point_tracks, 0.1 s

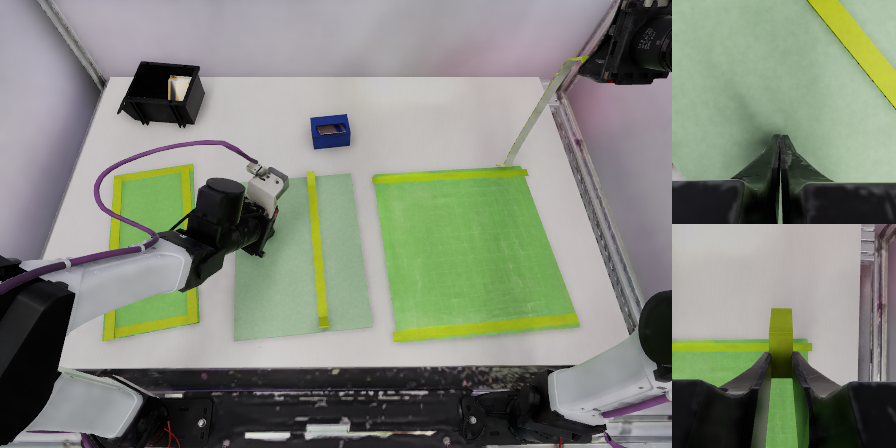R 377 -233 562, -8 -48 87, 100 -4 7, 16. L -131 12 762, 40 -24 88, 83 50 -24, 0. Camera 709, 1 -45 -89
0: (661.1, 76.6, 0.458)
1: (582.0, 64.8, 0.561)
2: (605.2, 64.5, 0.564)
10: (230.7, 248.3, 0.656)
11: (273.8, 232.7, 0.759)
12: (265.8, 227.7, 0.764)

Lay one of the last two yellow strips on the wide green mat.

0: (680.0, 66.5, 0.448)
1: (603.1, 51.4, 0.549)
2: (616.9, 50.6, 0.550)
10: (230.1, 253.7, 0.662)
11: (271.7, 241.1, 0.768)
12: (263.8, 236.1, 0.773)
